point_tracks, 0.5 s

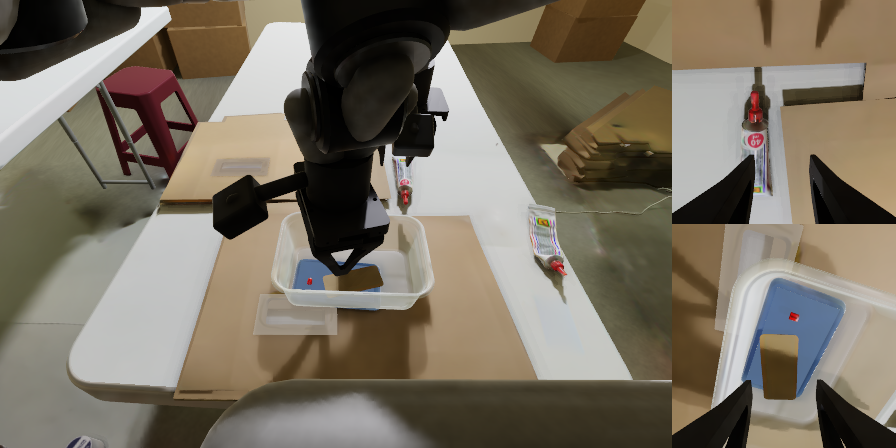R 0 31 366, -1 69 73, -26 -70 66, 40. L 86 -97 483, 0 69 73, -100 -4 3, 34. Base. Camera 365, 1 -69 -73
0: (338.3, 162.9, 0.279)
1: (343.9, 274.3, 0.346)
2: (329.4, 232.7, 0.386)
10: (408.4, 73.6, 0.396)
11: (376.5, 156.9, 0.484)
12: (413.8, 158.0, 0.482)
base: (0.000, 0.000, 0.000)

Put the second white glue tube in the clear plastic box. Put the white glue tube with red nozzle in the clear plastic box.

0: (374.4, 145.2, 0.269)
1: (376.1, 262.8, 0.336)
2: (352.7, 222.4, 0.375)
10: (422.8, 80.6, 0.412)
11: (389.6, 160.5, 0.500)
12: (426.5, 161.3, 0.498)
base: (0.000, 0.000, 0.002)
